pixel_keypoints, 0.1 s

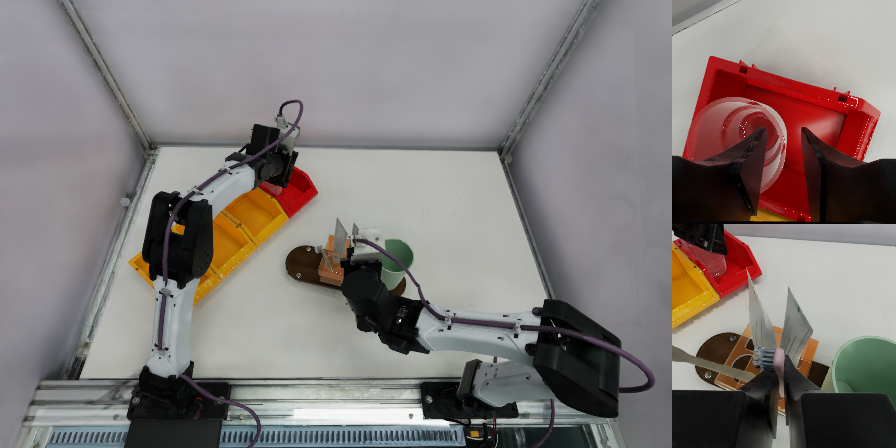R 40 64 801, -13 -70 70, 99 -9 9, 5. L -154 -138 1027, 19 -21 96, 92 38 -10, 32. Camera 862, 3 -55 -83

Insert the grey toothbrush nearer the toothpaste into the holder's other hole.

R527611500514543500522542499 L430433500453431500438423500
